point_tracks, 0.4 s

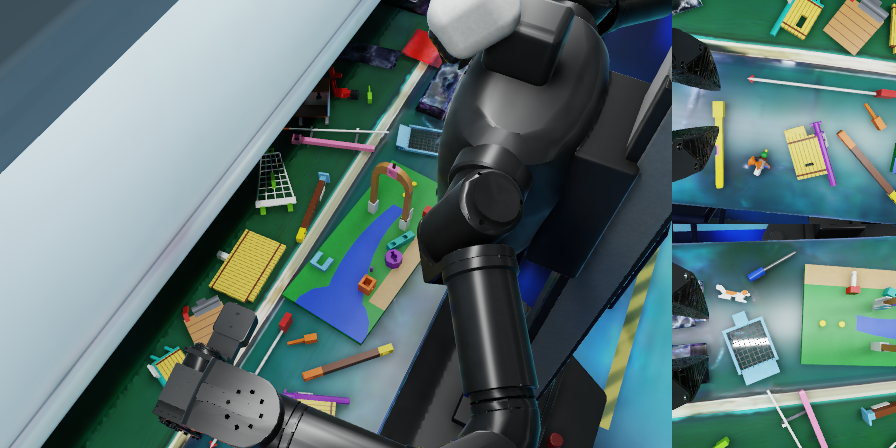R 261 -360 1470, -13 68 72, -85 -46 28, 31. L -166 299 1011, 4 41 91, 92 34 -19, 30. Camera 1265, 0 -56 -83
0: (468.0, 13.0, 1.383)
1: (463.5, 66.7, 1.462)
2: (442.9, 57.8, 1.477)
10: (210.3, 407.5, 0.901)
11: (242.1, 425.9, 1.006)
12: (212.9, 412.8, 1.016)

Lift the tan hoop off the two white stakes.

0: (465.5, 13.0, 1.375)
1: (464.7, 65.8, 1.457)
2: (443.6, 58.7, 1.470)
10: (207.5, 406.3, 0.896)
11: (239.8, 431.3, 0.996)
12: (212.1, 416.2, 1.009)
